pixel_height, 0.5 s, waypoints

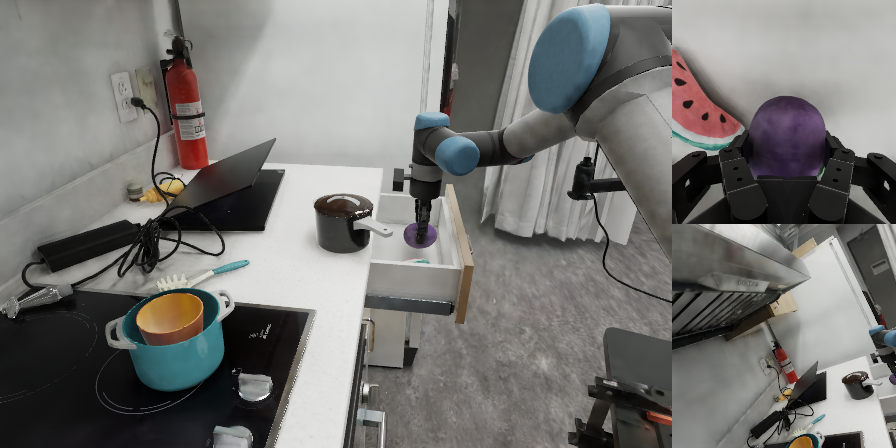R 216 512 963, 0 100 1, 15 -1 99, 58. Camera 614, 0 45 89, 100 0 0

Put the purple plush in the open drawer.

R419243076499500500460
